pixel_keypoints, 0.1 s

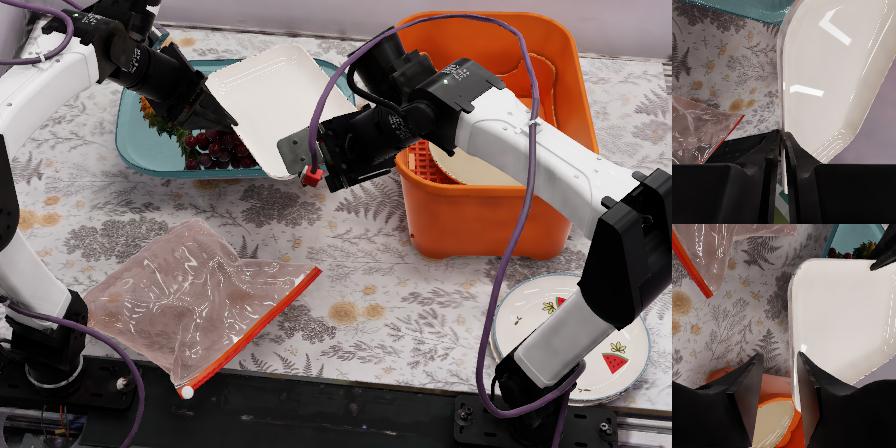R -6 -72 1262, -66 32 68, -39 -92 6, 30. L -143 -137 1351, 59 23 78, 63 -73 -26, 3. Camera 1145, 0 -67 -74

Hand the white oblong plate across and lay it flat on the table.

R579336479512419478497367477 L295322488360349495353367493
